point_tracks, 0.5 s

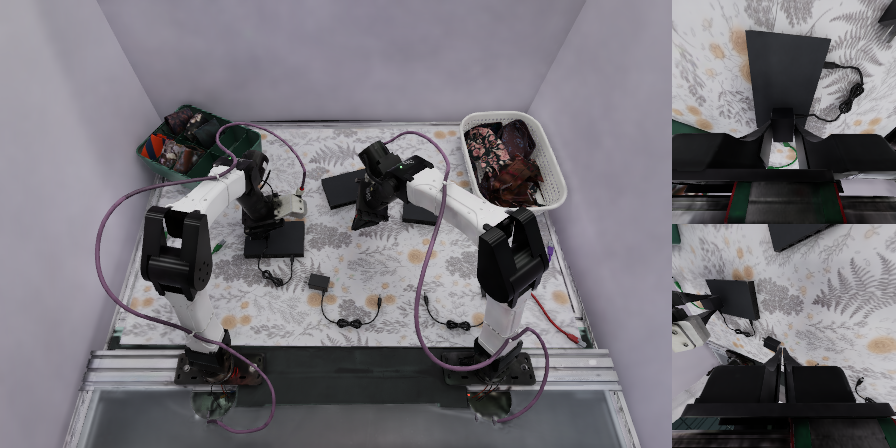R 48 0 964, -40 27 88, 91 20 35, 0. L -194 16 1031, 25 48 84, 11 85 -52, 32. Camera 950, -2 -52 -85
0: (380.0, 209.0, 0.858)
1: (351.9, 223.0, 0.960)
2: (359.3, 224.6, 0.967)
10: (240.6, 206.3, 0.930)
11: (261.5, 239.0, 1.018)
12: (261.2, 221.9, 1.045)

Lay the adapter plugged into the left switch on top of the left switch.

0: (380.0, 208.9, 0.858)
1: (351.9, 223.0, 0.960)
2: (359.3, 224.7, 0.967)
10: (248.8, 203.7, 0.940)
11: (268.9, 231.7, 1.034)
12: (269.5, 225.0, 1.044)
